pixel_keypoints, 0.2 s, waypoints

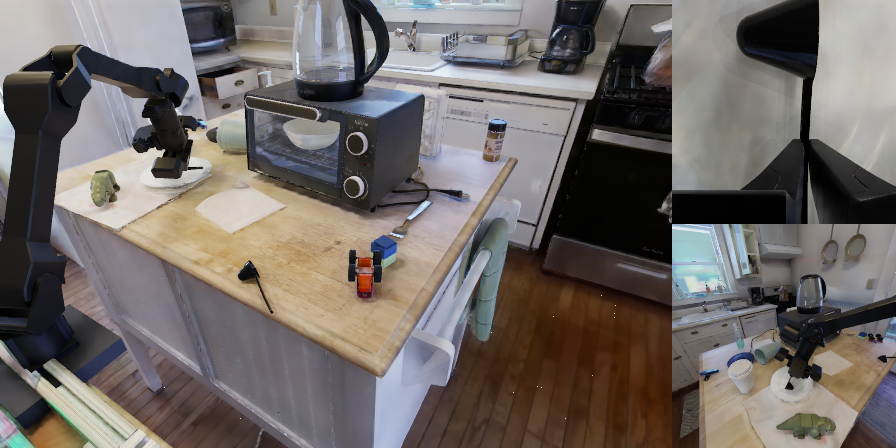R -382 -145 948, -5 56 83, 1 -83 56, 2. Camera 419, -2 -84 -55

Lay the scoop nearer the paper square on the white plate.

R335363502348426496352408508
